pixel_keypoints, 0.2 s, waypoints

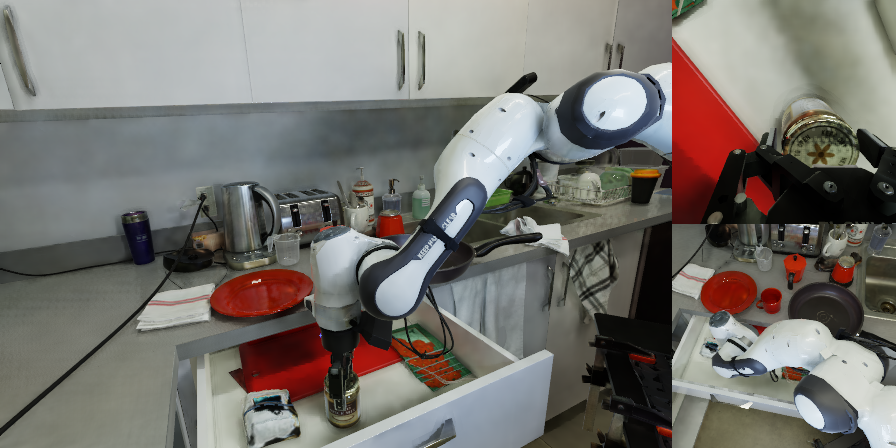R 17 345 664, 7 97 25, -19 26 -95, 89. Camera 568, -7 -96 -26

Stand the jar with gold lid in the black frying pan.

R503675502510724499503781508
